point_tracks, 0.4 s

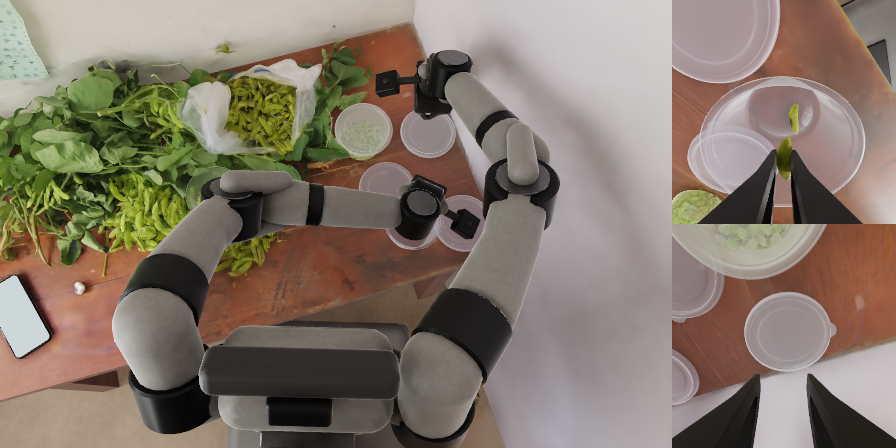R 182 -232 1184, 0 28 96, 3 -96 28, 33. L 152 -9 1160, -2 30 95, -43 86 -28, 10. Camera 1186, 1 -29 -96
0: (437.2, 76.7, 1.069)
1: (427.4, 120.2, 1.177)
2: (427.2, 96.2, 1.192)
10: (423.6, 198.5, 1.045)
11: (410.7, 226.1, 1.155)
12: (416.8, 212.8, 1.164)

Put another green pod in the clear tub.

0: (437.3, 76.8, 1.069)
1: (427.5, 120.4, 1.176)
2: (427.2, 96.1, 1.192)
10: (422.2, 203.4, 1.071)
11: (410.3, 228.9, 1.182)
12: (416.1, 216.6, 1.189)
